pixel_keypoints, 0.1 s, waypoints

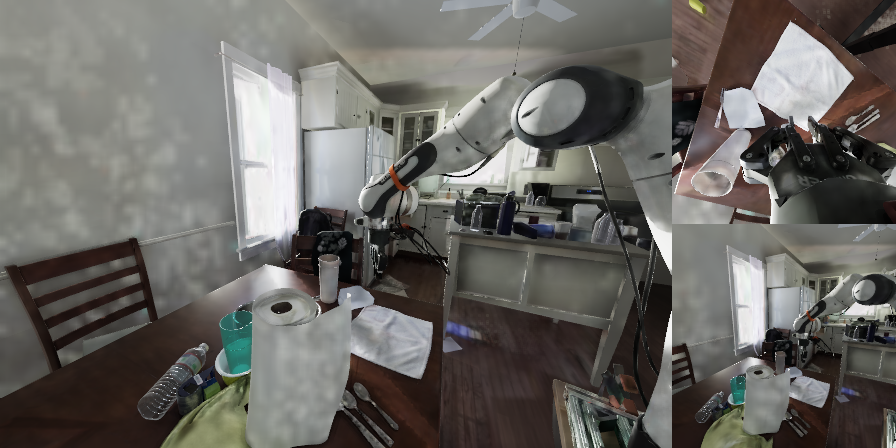R 147 178 815, -1 98 18, 8 18 -98, 28. Camera 564, 2 -97 -22

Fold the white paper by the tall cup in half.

R534537595528578584532584602
